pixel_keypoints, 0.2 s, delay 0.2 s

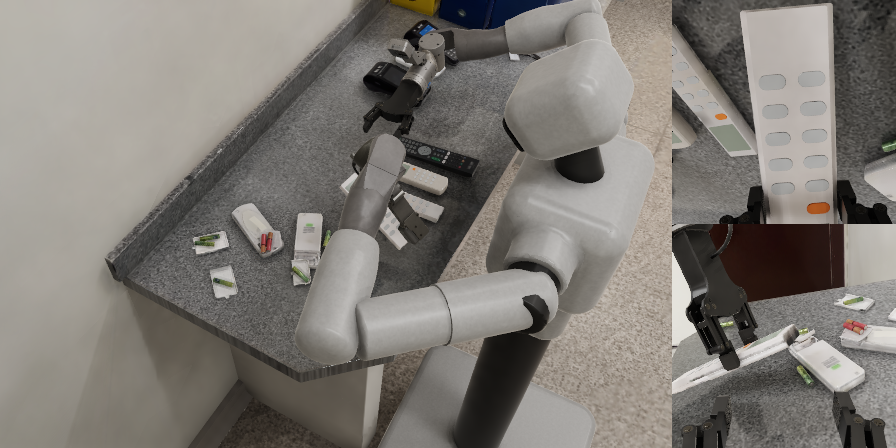R 98 -197 1459, -49 75 -45, -85 -30 43, 65. L 69 -44 1403, -1 23 97, -73 66 -16, 45. Camera 1169, 0 -63 -77

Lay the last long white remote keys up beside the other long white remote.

R571305500565370499527354501 L544425530534482518549457523
